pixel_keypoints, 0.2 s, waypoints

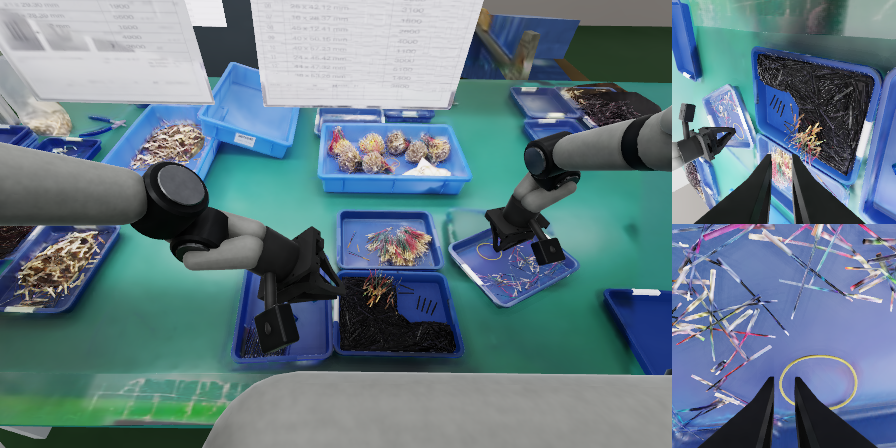R 353 48 712, -1 68 74, -97 18 -18, 13. L -2 92 465, 70 49 52, -71 48 51, 12. Base. Camera 570, 1 -68 -74

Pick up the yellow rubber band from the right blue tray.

R686475502671531503654536501 L430542500490605503508591498 B500500500
